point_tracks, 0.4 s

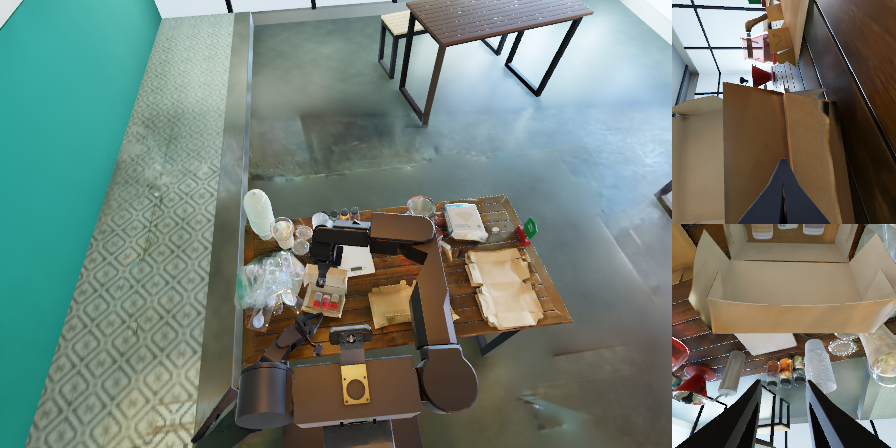R -22 114 1182, 10 23 97, -98 -15 13, 33. L -57 331 1261, 73 -47 49, -10 64 76, 0. Camera 1298, -2 -55 -84
0: (324.9, 252.2, 1.066)
1: (337.1, 259.0, 1.179)
2: (321.8, 256.5, 1.186)
10: (294.0, 336.6, 1.201)
11: (320.0, 316.8, 1.268)
12: (320.4, 314.4, 1.253)

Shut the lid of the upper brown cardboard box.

0: (328.7, 246.3, 1.128)
1: (339.7, 253.5, 1.240)
2: (325.3, 250.9, 1.247)
10: (295.3, 335.1, 1.205)
11: (321.2, 315.5, 1.272)
12: (321.6, 313.0, 1.256)
